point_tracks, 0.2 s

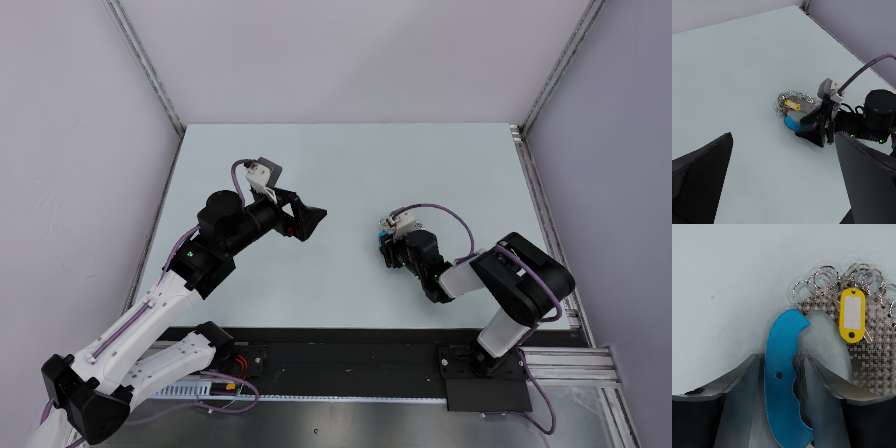R 145 58 1030, -41 -43 81, 88 -41 23, 38. L -63 -44 769, 68 -55 48, 72 41 -55, 85. Camera 939, -2 -51 -86
0: (413.9, 268.0, 0.934)
1: (379.8, 249.7, 1.024)
2: (397.7, 240.8, 1.037)
10: (259.4, 235.9, 0.712)
11: (323.1, 212.8, 0.740)
12: (288.4, 193.2, 0.798)

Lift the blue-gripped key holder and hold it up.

0: (413.3, 268.8, 0.938)
1: (379.1, 250.5, 1.028)
2: (397.0, 241.6, 1.042)
10: (259.4, 235.8, 0.712)
11: (323.1, 212.7, 0.740)
12: (288.4, 193.1, 0.798)
